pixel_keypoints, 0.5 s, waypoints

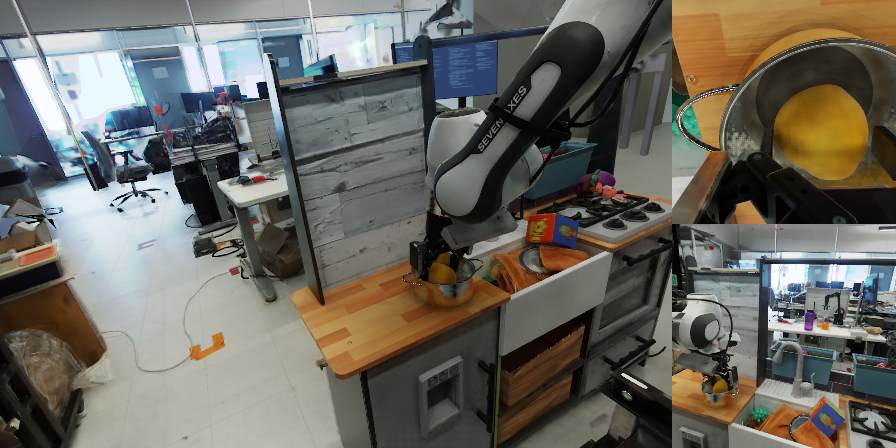R 224 109 711, 8 85 53, -92 26 -28, 74. Camera 440, -15 -91 -37

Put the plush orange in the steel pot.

R614435409626508417590527416
